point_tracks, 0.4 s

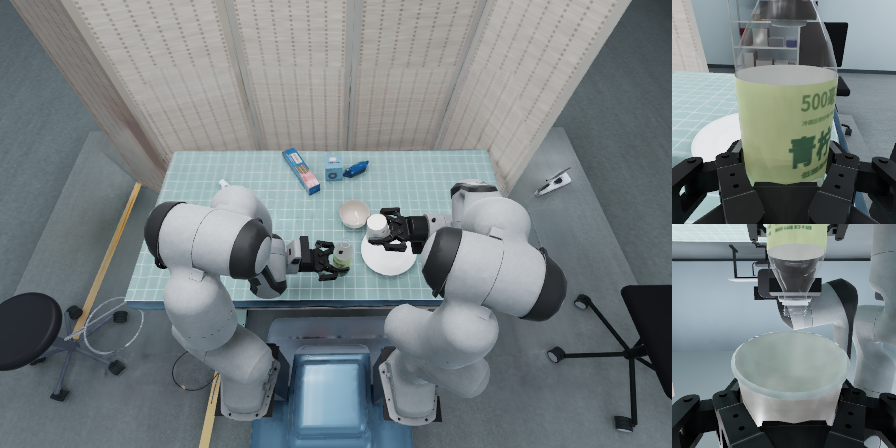R 103 17 1010, -100 2 -7, 6 86 -51, 60. L 26 120 1157, 96 3 28, 12 85 -51, 56. Camera 1188, 0 -51 -86
0: (412.8, 228.9, 1.019)
1: (370.5, 218.1, 1.030)
2: (373.5, 242.1, 0.990)
10: (308.1, 260.4, 1.123)
11: (345.5, 271.0, 1.137)
12: (342.4, 250.1, 1.176)

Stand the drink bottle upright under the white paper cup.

0: (394.6, 233.9, 1.026)
1: (352.9, 222.5, 1.026)
2: (356.1, 246.9, 0.986)
10: (311.8, 269.0, 1.168)
11: (348.3, 278.1, 1.175)
12: (345.2, 257.6, 1.214)
